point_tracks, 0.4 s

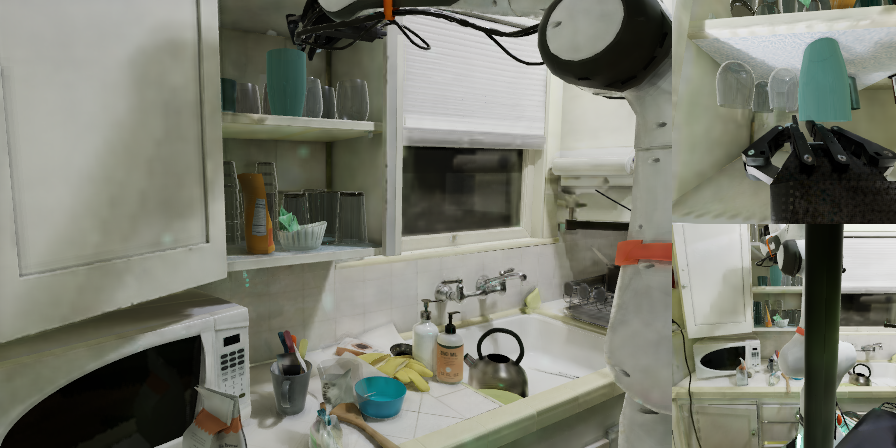R -68 -384 958, -36 38 85, -91 5 -40, 21. Camera 523, -1 -100 -10
0: (323.7, 9.5, 0.855)
1: (314.4, 53.7, 0.966)
2: (297.0, 51.6, 0.949)

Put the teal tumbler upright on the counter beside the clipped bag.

0: (321.3, 13.8, 0.866)
1: (312.6, 56.7, 0.977)
2: (295.2, 54.6, 0.960)
